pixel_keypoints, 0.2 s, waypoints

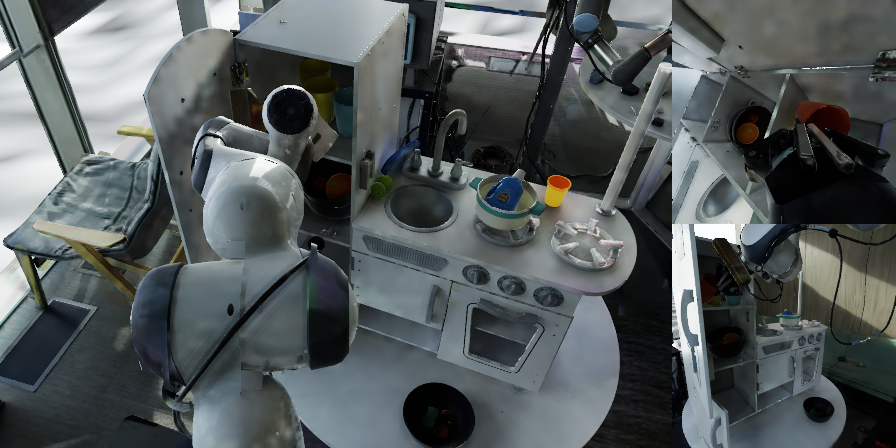R -99 -206 1158, -12 -10 99, -8 -99 -11, 5. Camera 853, 0 -73 -69

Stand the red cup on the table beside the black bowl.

R455343501453356500452343501
